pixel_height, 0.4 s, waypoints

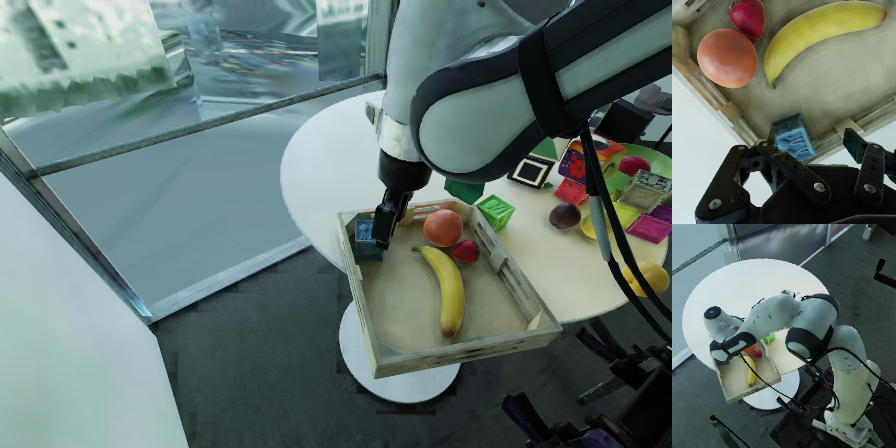R 94 405 375, -3 100 0, -45 -1 -89, 79. Camera 503, 0 72 69, 100 0 0

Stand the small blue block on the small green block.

R372218095500453497501
